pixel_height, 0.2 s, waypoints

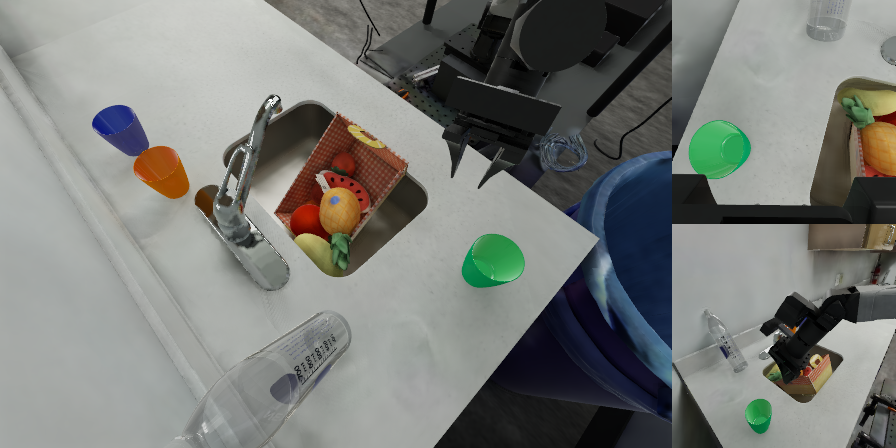R 191 364 263, -21 84 -49, -85 9 52, 36. Camera 515, 0 89 45, 100 0 0

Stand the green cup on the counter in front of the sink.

R480202125506494491499
